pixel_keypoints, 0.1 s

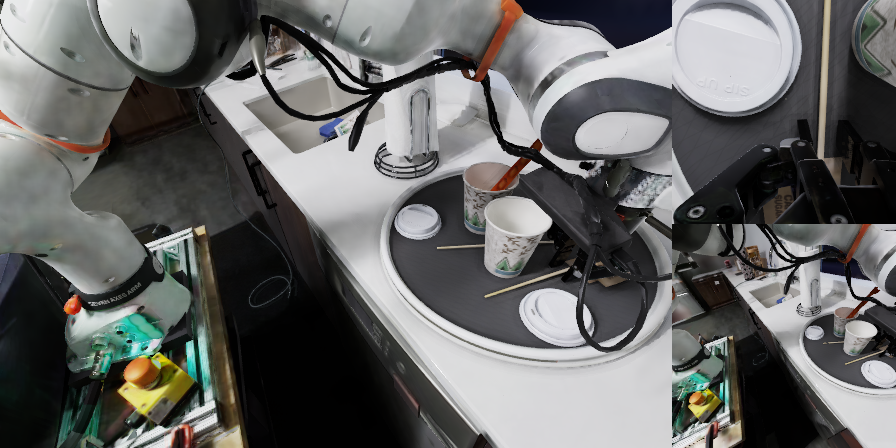R 360 68 516, 7 69 72, -24 -69 69, 26. Camera 490, -15 -72 -67

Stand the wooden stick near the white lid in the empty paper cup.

R766483500737580503718550497
